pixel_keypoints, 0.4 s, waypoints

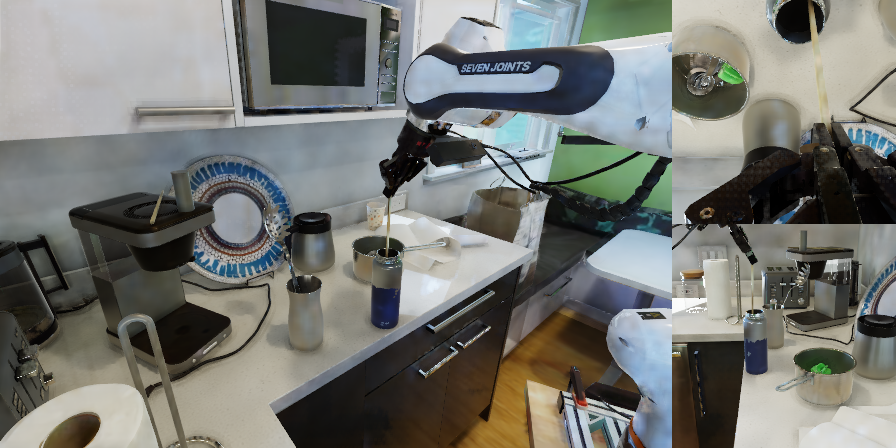R 121 -74 729, -30 69 66, -79 20 -58, 6. Camera 550, -1 -93 -36

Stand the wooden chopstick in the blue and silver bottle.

R573437551553494545548496551
